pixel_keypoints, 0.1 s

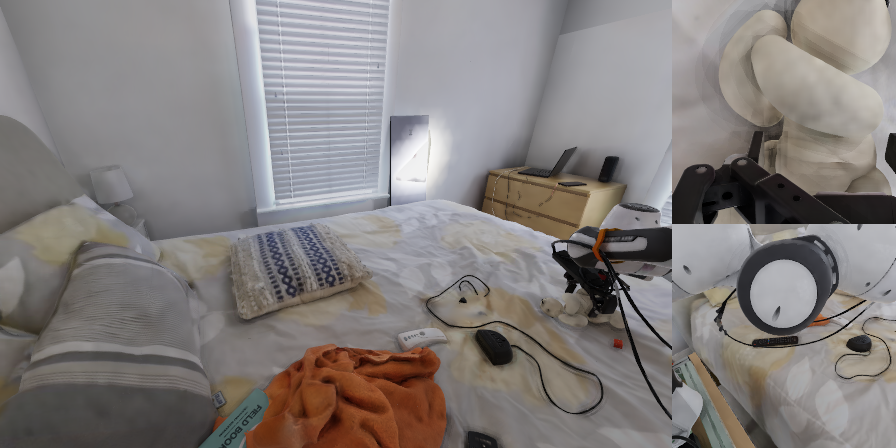R 747 247 824, 7 84 54, -1 -54 84, 88. Camera 600, -2 -92 -38

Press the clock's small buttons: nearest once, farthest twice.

R759576498758644492728598502
